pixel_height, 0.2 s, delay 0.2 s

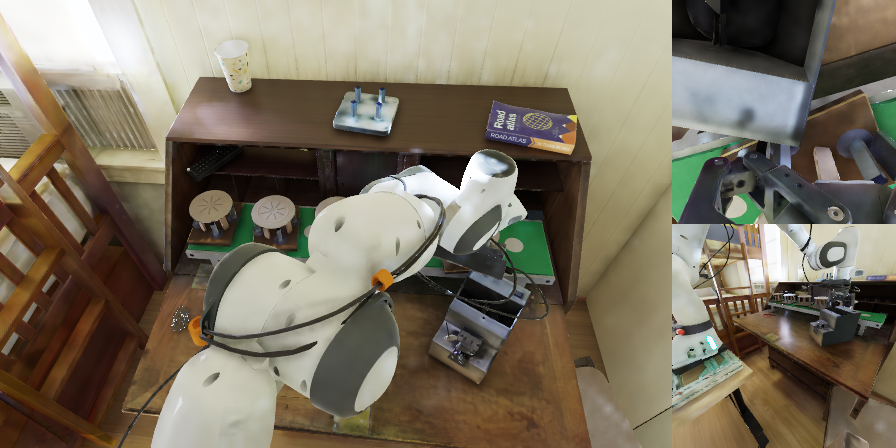R 255 841 570, 6 99 12, -90 0 44, 87. Camera 947, -3 77 63, 100 4 0

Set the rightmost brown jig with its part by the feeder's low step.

R464261105501500500501
